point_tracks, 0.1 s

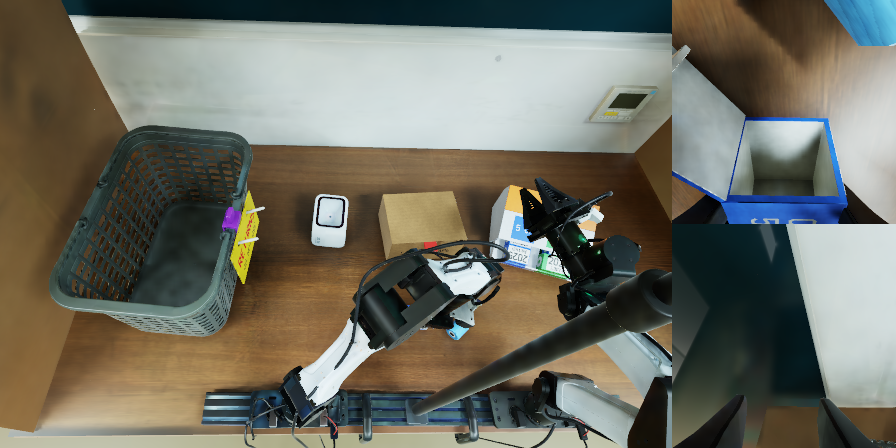R 388 -68 785, -38 -87 32, -27 44 86, 38. L 197 219 947, -30 50 81, -6 84 -54, 42. Camera 940, 4 -54 -84
0: (568.1, 243.4, 0.746)
1: (543.9, 181.8, 0.760)
2: (523.4, 196.9, 0.810)
10: (445.4, 298.7, 0.850)
11: (419.6, 329.1, 0.930)
12: (418.2, 304.0, 0.964)

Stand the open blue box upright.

0: (568.1, 243.4, 0.746)
1: (543.9, 181.8, 0.760)
2: (523.3, 196.9, 0.810)
10: (448.3, 295.2, 0.833)
11: (421.6, 325.4, 0.915)
12: (420.2, 302.2, 0.945)
